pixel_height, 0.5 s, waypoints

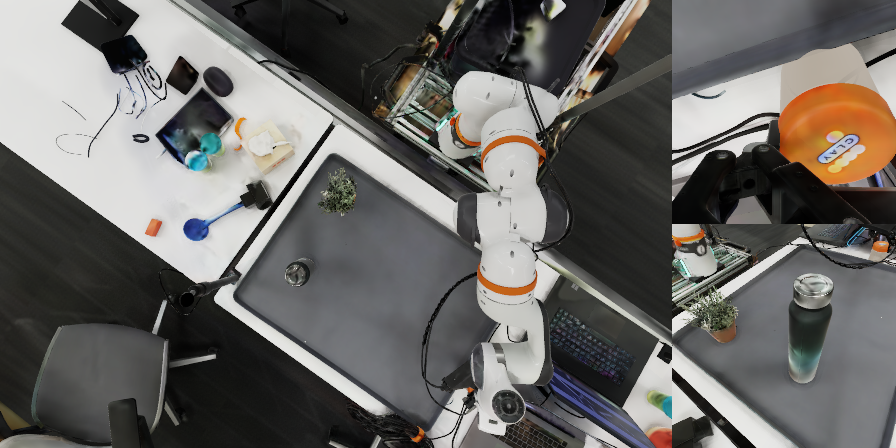R 461 1099 -465, 20 94 -28, 82 0 58, 71. Camera 1169, 0 100 6, 100 0 0

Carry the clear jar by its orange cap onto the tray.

R483388122501500500483
